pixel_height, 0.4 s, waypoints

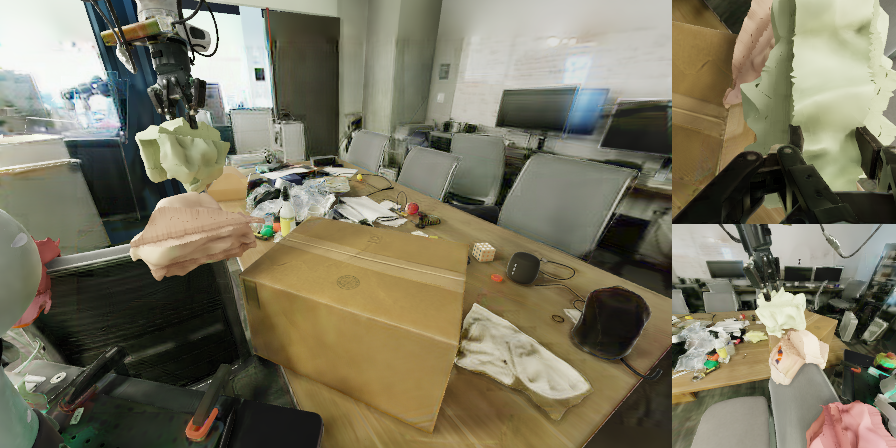R -347 84 668, 9 97 -25, -97 14 20, 42. Camera 632, 0 45 89, 100 0 0

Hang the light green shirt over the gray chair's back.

R135136532488554466460
